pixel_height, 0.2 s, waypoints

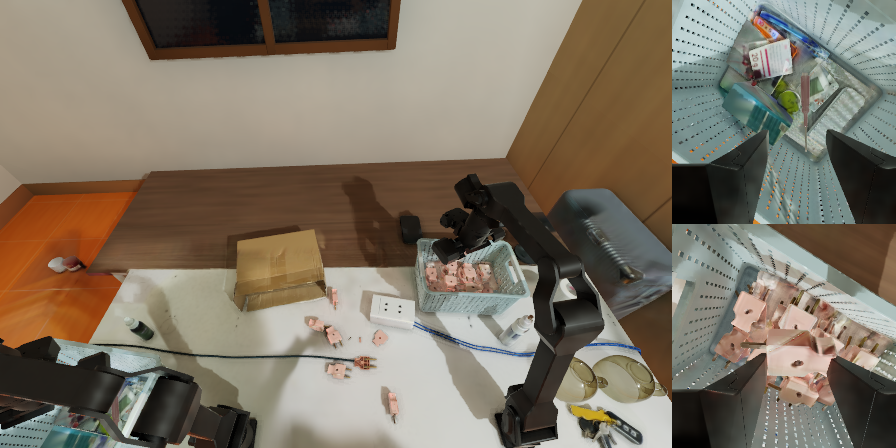R 318 662 461, -1 99 10, 91 -3 41, 36. L -527 606 108, -20 98 2, 87 17 46, 40. Camera 817, -3 75 66, 100 3 0

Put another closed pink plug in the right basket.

R482262118491543501493 L065401211500500500499
